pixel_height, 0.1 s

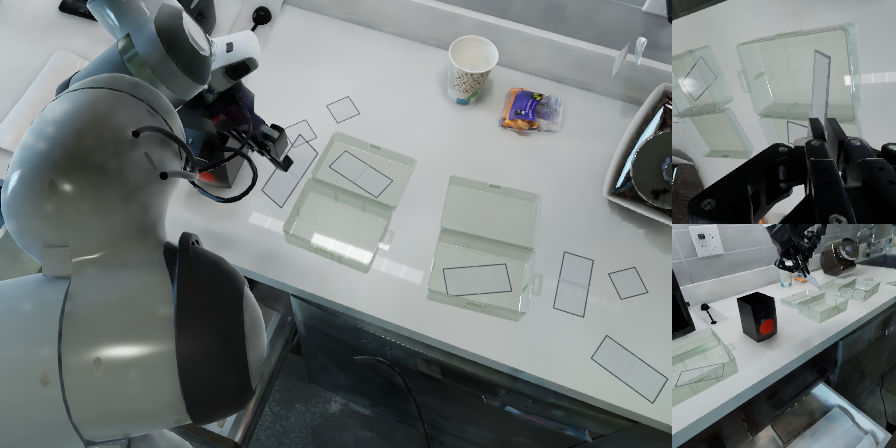R -83 790 509, 51 84 -16, -68 51 53, 5. Camera 962, 0 89 45, 100 0 0

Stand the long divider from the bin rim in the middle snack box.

R317178169513530532495
